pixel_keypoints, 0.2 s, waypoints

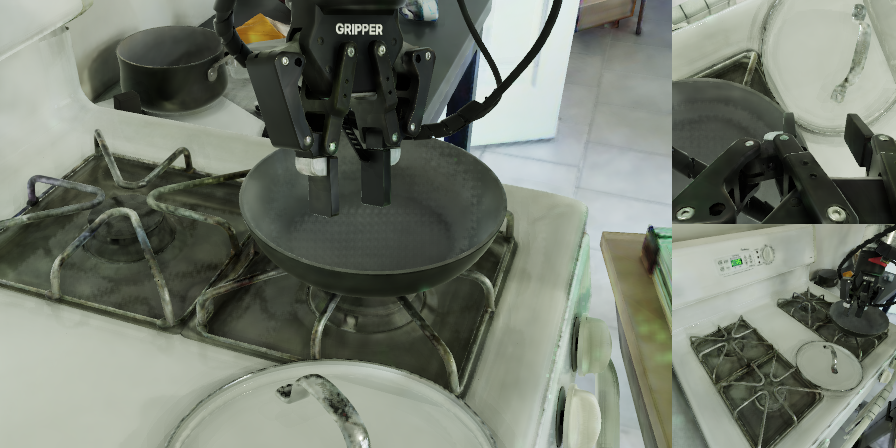R 11 -20 536, 4 98 21, -74 17 -66, 41. Camera 434, 0 -82 -57

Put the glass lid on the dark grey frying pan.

R476227450544506451451543451
